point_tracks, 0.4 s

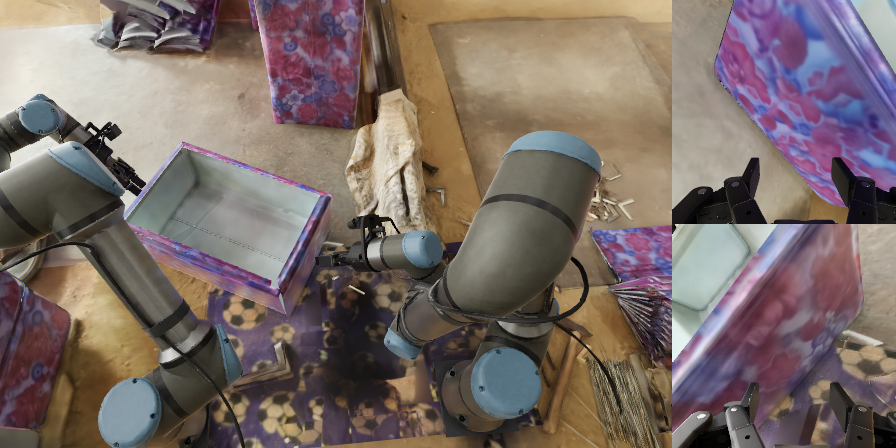R -18 90 1033, -64 12 76, 75 -8 65, 70. L -557 -100 1145, 64 62 45, 27 37 -89, 71. Camera 1069, -1 -49 -87
0: (361.3, 256.3, 0.942)
1: (315.5, 261.4, 1.004)
2: (342.2, 256.5, 1.062)
10: (102.7, 159.9, 1.091)
11: (138.1, 193.7, 1.105)
12: (143.2, 184.5, 1.186)

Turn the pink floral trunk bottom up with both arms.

0: (355.7, 257.2, 0.958)
1: (320.8, 260.4, 1.041)
2: (328.1, 259.0, 1.057)
10: (110.2, 164.7, 1.102)
11: (147.0, 194.5, 1.145)
12: (148.2, 192.0, 1.167)
